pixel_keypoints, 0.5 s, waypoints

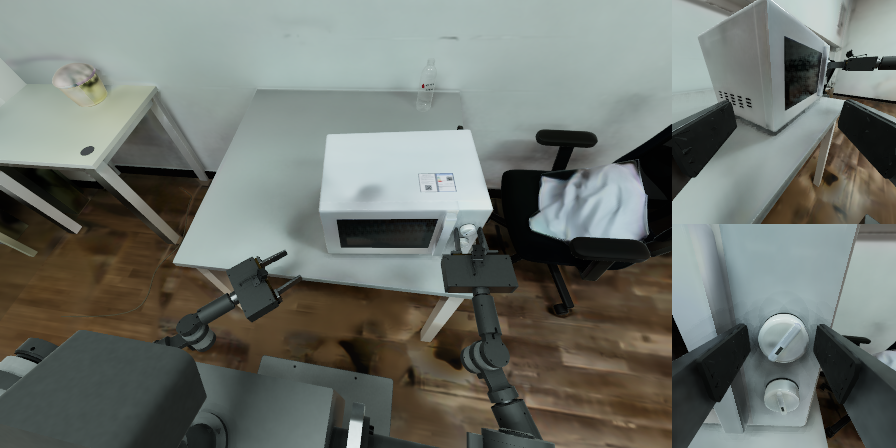R 354 25 809, 5 -83 55, 99 -3 -14, 52. L -131 121 857, 85 -48 22, 52 69 -51, 86. Base. Camera 1642, -9 -55 -83

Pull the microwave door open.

R629599507607544530631545534 L416596500463585500446543500 B500500499
